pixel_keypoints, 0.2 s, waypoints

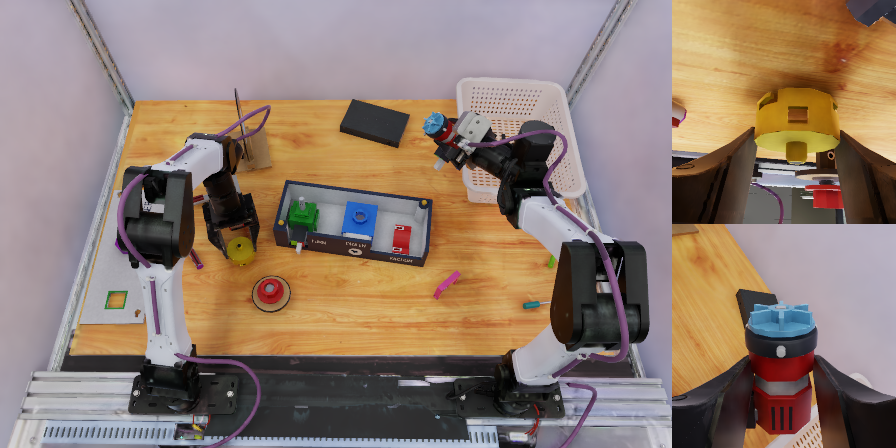R 216 -181 949, -72 -55 41, 54 -83 -15, 44. L -212 51 1060, 9 69 71, 95 -27 15, 58. Camera 974, 0 -50 -87

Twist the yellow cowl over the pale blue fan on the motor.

R661409500605370497612357504 L391476500413531497396538503
